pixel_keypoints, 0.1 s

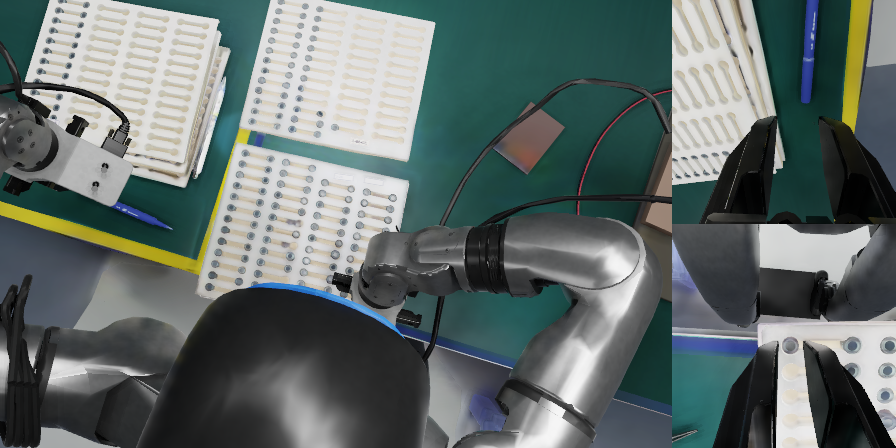R 40 125 659, -9 52 85, -97 -23 4, 14. L -301 -60 598, -9 13 99, -39 91 -16, 24. Camera 688, 0 -16 -99

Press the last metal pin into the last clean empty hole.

R546586509544649508518640508 L189378500234444501249400500
